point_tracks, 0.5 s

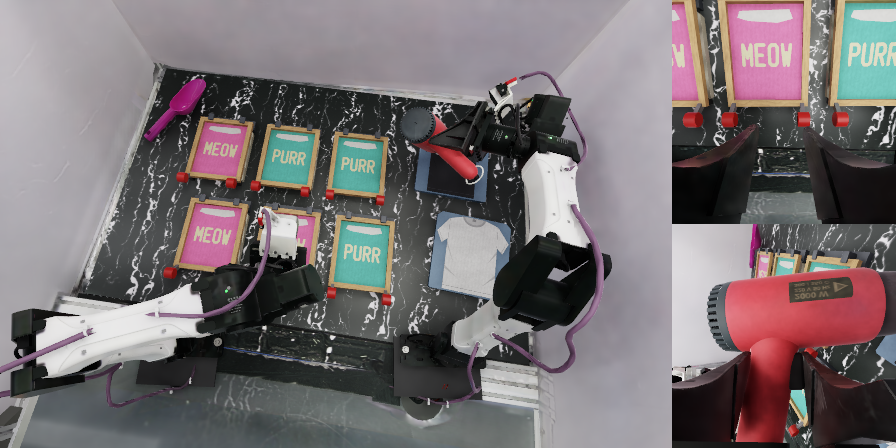R 226 -176 728, -78 -37 50, 49 13 86, 54. L -106 95 682, 6 -34 94, 99 12 -2, 47. Camera 856, 1 -30 -95
0: (496.9, 157.7, 0.669)
1: (436.4, 136.6, 0.697)
2: (443.8, 148.0, 0.760)
10: (268.6, 304.3, 0.569)
11: (300.0, 272.9, 0.681)
12: (267.1, 268.9, 0.683)

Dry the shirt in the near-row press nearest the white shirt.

0: (487.2, 156.2, 0.671)
1: (427.2, 139.3, 0.705)
2: (433.1, 146.9, 0.752)
10: (268.6, 304.3, 0.569)
11: (300.0, 272.9, 0.681)
12: (267.0, 268.9, 0.682)
